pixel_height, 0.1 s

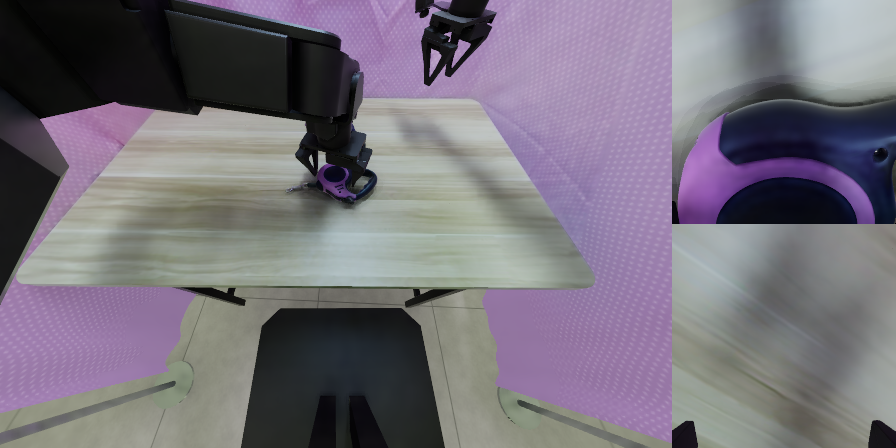R 225 189 482, 0 100 0, 81 0 58, 67. L -2 299 292, 0 100 -1, 94 -1 -35, 86. Base. Camera 327, 0 87 50, 100 0 0

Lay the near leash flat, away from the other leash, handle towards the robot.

R440074139500500500501 L334177025500500500501 B500500500
